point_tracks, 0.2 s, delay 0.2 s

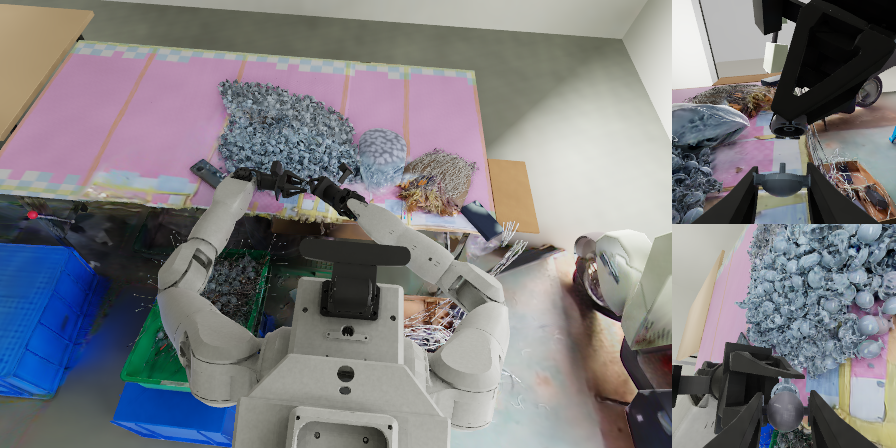R -71 -133 1350, -59 -39 71, 57 41 71, 31. L -107 -127 1380, 99 13 -5, -14 87 -47, 31. Camera 1214, 2 -54 -84
0: (335.9, 196.2, 1.265)
1: (309.9, 180.1, 1.332)
2: (319.2, 187.5, 1.368)
10: (269.6, 182.1, 1.386)
11: (303.1, 192.7, 1.368)
12: (305.7, 180.3, 1.391)

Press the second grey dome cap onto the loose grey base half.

0: (334.0, 195.5, 1.270)
1: (311.0, 181.8, 1.348)
2: (314.7, 184.7, 1.362)
10: (269.6, 182.1, 1.386)
11: (303.8, 188.9, 1.375)
12: (304.9, 184.0, 1.384)
